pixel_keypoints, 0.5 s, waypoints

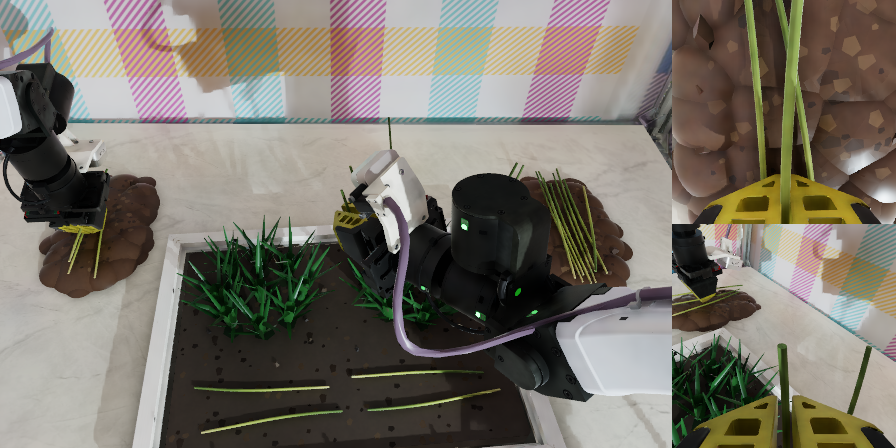R 12 -8 567, -69 -37 62, 67 -66 34, 5. L -346 2 755, -1 53 85, 100 -4 4, 2. Camera 585, 0 -68 -73

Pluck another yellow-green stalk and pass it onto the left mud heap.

R603561498503501498516481495 L216425499269502499240504498
